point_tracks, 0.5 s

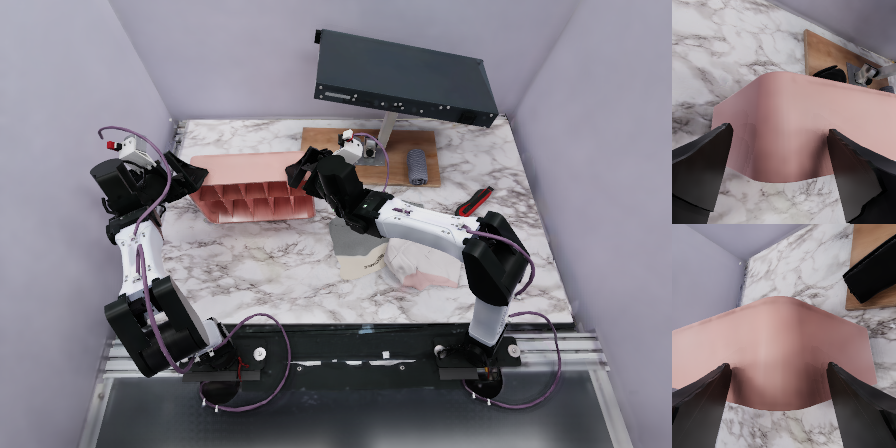R -74 -124 890, -41 -61 68, 74 21 64, 81. L -348 -116 876, 23 -66 72, 85 -22 -48, 79. Camera 936, 0 -49 -87
0: (324.7, 201.0, 0.809)
1: (288.0, 166.2, 0.858)
2: (321.3, 178.5, 0.922)
10: (160.0, 206.6, 0.790)
11: (203.3, 168.8, 0.852)
12: (175.4, 180.7, 0.899)

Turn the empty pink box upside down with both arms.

0: (325.6, 197.4, 0.791)
1: (287.7, 161.0, 0.836)
2: (321.1, 173.3, 0.901)
10: (165.6, 211.6, 0.802)
11: (209.5, 176.3, 0.868)
12: (183.3, 189.7, 0.918)
